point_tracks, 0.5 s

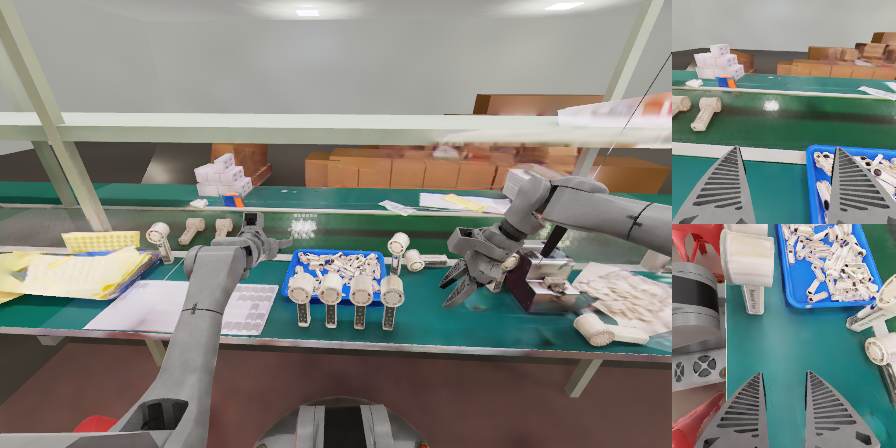R 301 191 739, -32 72 61, 15 -60 79, 56. L -211 59 877, 0 -3 100, 100 -2 -1, 119. Base. Camera 605, 0 -89 -46
0: (474.6, 266.5, 0.666)
1: (449.0, 305.7, 0.709)
2: (444.3, 283.3, 0.769)
10: (260.3, 246.1, 0.757)
11: (292.3, 241.8, 0.876)
12: (249.5, 242.6, 0.877)
base: (0.000, 0.000, 0.000)

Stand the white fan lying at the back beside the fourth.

0: (488.9, 263.8, 0.676)
1: (482.1, 302.3, 0.732)
2: (474.7, 278.2, 0.786)
